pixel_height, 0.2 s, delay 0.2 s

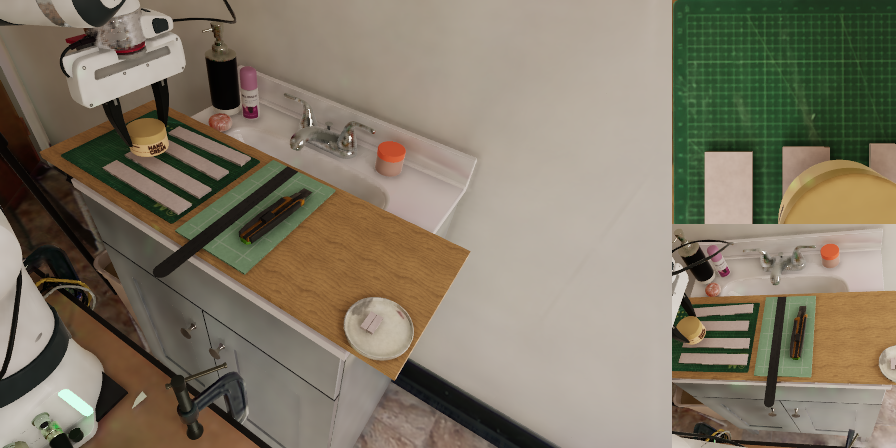R -319 453 691, -1 100 -1, 56 1 83, 68. Camera 533, 5 70 72, 100 -7 0

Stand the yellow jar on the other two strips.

R129143076502498499487
